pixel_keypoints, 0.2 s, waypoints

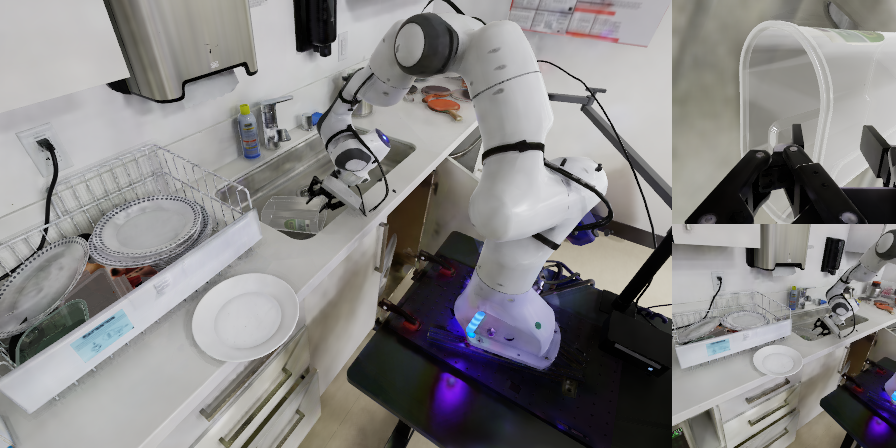R -73 -63 1220, -61 53 58, -77 -56 -30, 48. Camera 686, 0 -77 -64

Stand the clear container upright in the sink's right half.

R499441507480475501474468511
